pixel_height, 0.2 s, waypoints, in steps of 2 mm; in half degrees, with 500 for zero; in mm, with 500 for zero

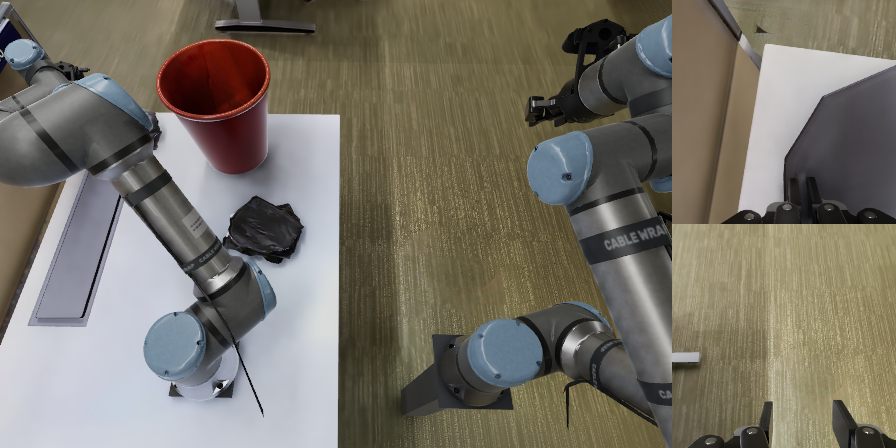R 391 566 530, 2 88 47, 100 -1 -4, 44. L -728 938 837, -7 98 17, 99 5 15, 9. Camera 1763, 1 88 48, 100 -1 0

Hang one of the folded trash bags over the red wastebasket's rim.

R546120599500501501501 L085110448500499500493
